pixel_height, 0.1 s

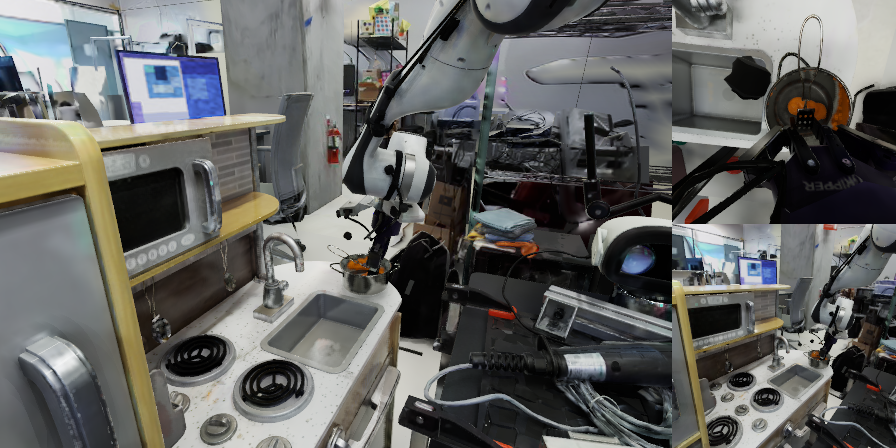R 92 428 842, -21 98 5, 32 2 95, 28. Camera 476, 0 34 94, 100 0 0

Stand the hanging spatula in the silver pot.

R371272041503500502472
